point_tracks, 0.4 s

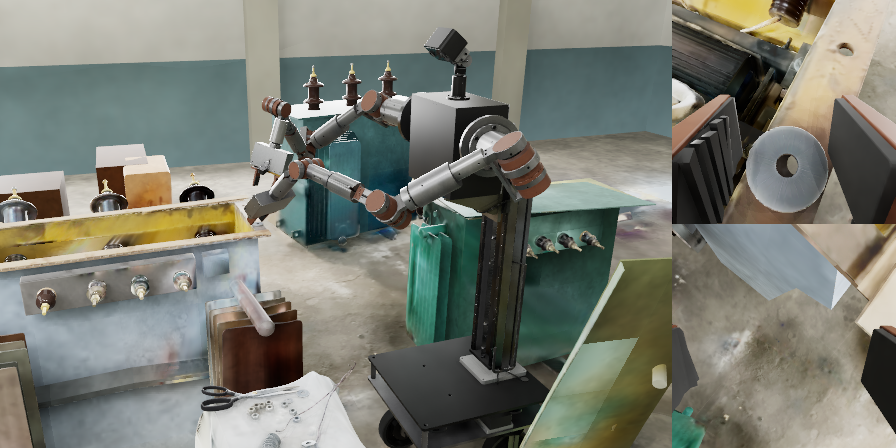R -260 -139 2328, -27 94 22, -84 -34 42, 72. L -260 -19 2086, -50 49 71, 69 -26 67, 37. Camera 978, 0 -94 -34
0: (272.9, 154.2, 2.301)
1: (274.7, 189.9, 2.309)
2: (254.7, 181.9, 2.347)
10: (272.2, 199.0, 2.001)
11: (262.9, 216.0, 2.105)
12: (249.4, 220.4, 2.067)

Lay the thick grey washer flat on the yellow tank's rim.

0: (272.9, 154.2, 2.301)
1: (274.7, 189.9, 2.309)
2: (254.6, 181.9, 2.347)
10: (272.5, 199.5, 2.003)
11: (263.0, 216.7, 2.106)
12: (250.4, 220.8, 2.071)
